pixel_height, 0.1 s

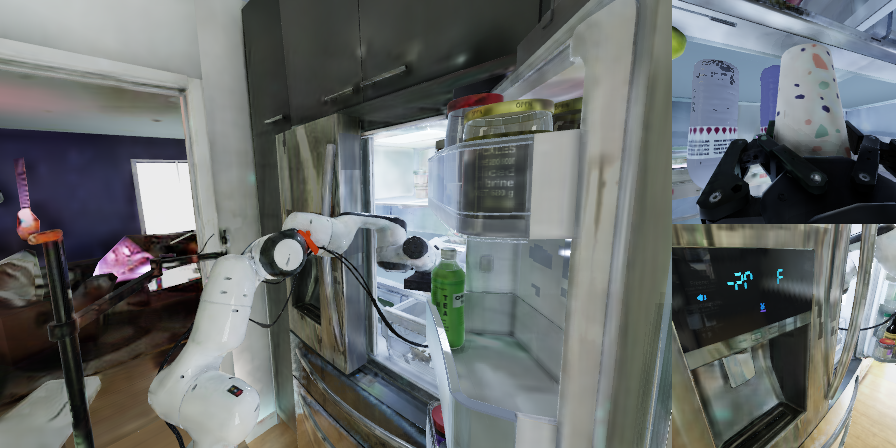R 353 358 1048, 40 47 79, -89 -1 46, 80. Camera 661, -1 15 99, 100 4 0

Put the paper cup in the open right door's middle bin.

R430270305500500500501
